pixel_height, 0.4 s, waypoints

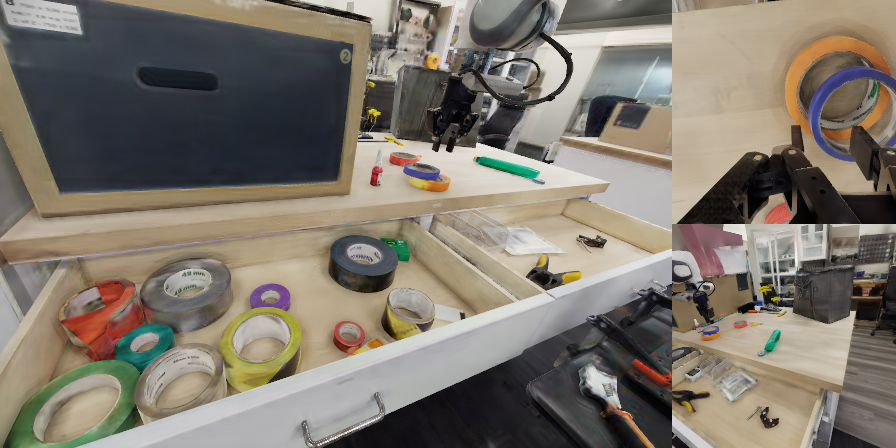R 296 140 738, -1 100 5, -95 0 -30, 41. Camera 240, 5 47 88, 100 -10 0

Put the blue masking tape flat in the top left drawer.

R436164053500501500501
